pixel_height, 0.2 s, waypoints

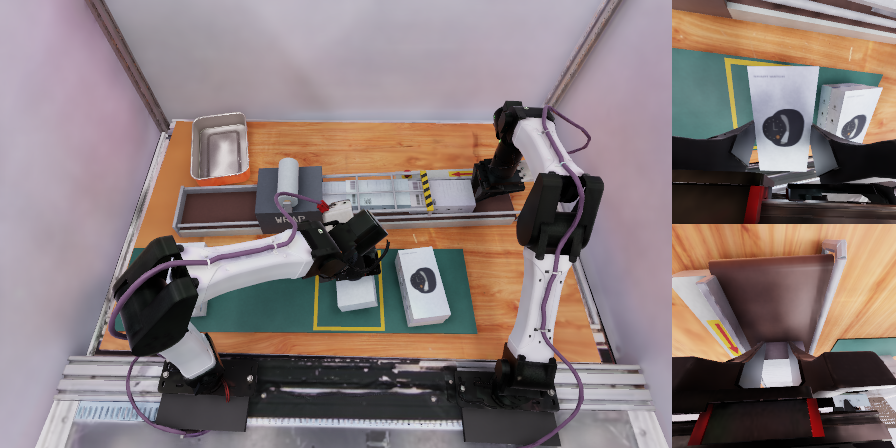R 350 802 559, 8 100 -1, 1 -1 -100, 36. L 25 769 336, 18 87 47, 97 -24 6, 79. Camera 855, -2 86 51, 100 2 0

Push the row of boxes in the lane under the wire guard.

R453194053499501510499 L367259116497512468488
